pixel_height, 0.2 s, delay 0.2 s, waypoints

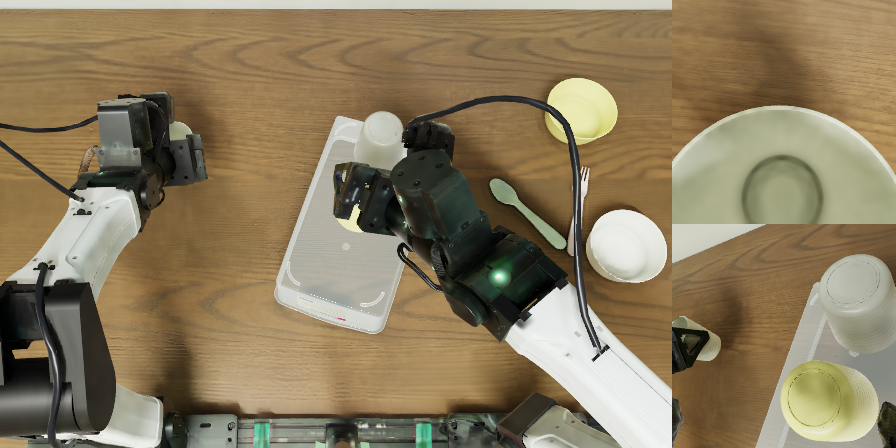R 52 637 274, -39 62 68, 88 48 6, 92. L -243 796 388, 4 78 62, 99 -10 5, 74. Camera 889, 1 95 32, 100 -1 0

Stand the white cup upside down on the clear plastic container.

R382180260496499528501 L193142148505499463495
